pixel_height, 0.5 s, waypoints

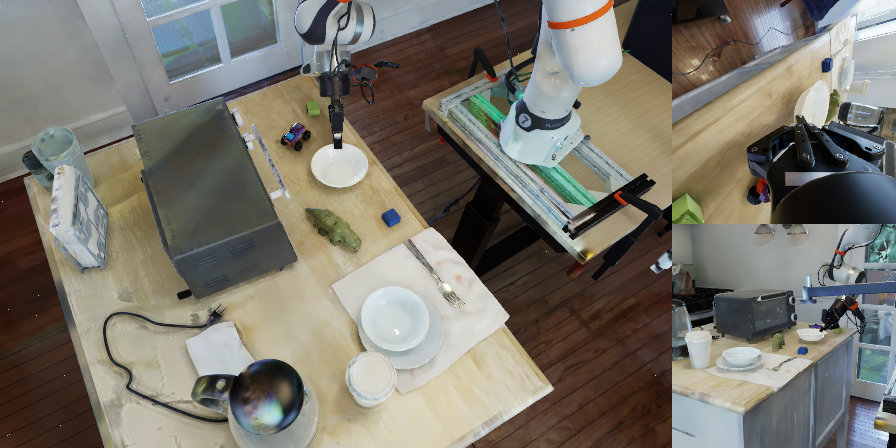R 11 970 843, 6 67 -74, 2 -74 -67, 3. Camera 1015, 1 85 53, 100 -1 0

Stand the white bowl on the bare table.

R337145039501500503497
